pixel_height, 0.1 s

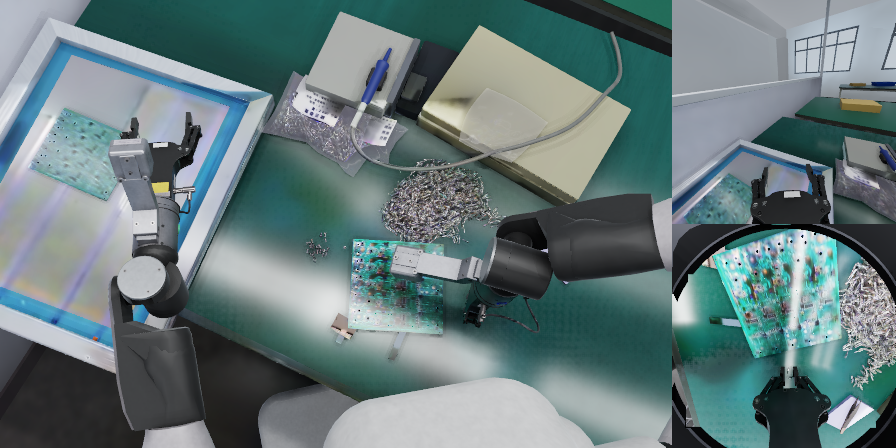R 213 1061 191, 0 100 0, 32 0 95, 14. L -252 896 423, -9 24 97, 100 2 8, 70. Camera 1070, 0 96 29, 100 0 0

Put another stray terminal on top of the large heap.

R470304008500500500493
